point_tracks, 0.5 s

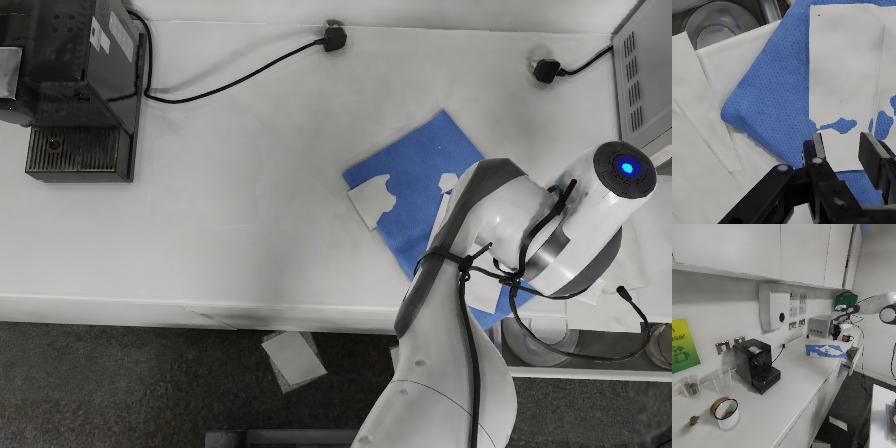R 300 32 908, -1 26 97, -94 -32 8, 30. Camera 1011, 0 -25 -97
0: (547.9, 224.3, 0.792)
1: (535.4, 248.5, 0.906)
2: (505.4, 238.5, 0.910)

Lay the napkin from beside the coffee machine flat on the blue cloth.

0: (547.6, 225.5, 0.789)
1: (535.1, 249.4, 0.903)
2: (505.0, 239.4, 0.907)
